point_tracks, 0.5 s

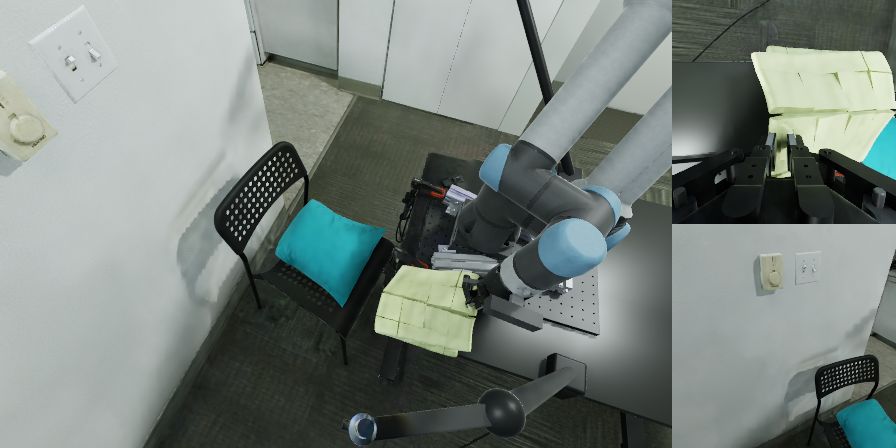R 295 166 753, -16 48 86, -93 -37 3, 9. Camera 849, 0 -53 -85
0: (508.2, 283.8, 0.649)
1: (482.0, 305.2, 0.753)
2: (469.0, 300.0, 0.754)

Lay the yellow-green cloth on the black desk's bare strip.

0: (537.6, 306.9, 0.689)
1: (506.8, 323.4, 0.792)
2: (498.2, 320.0, 0.793)
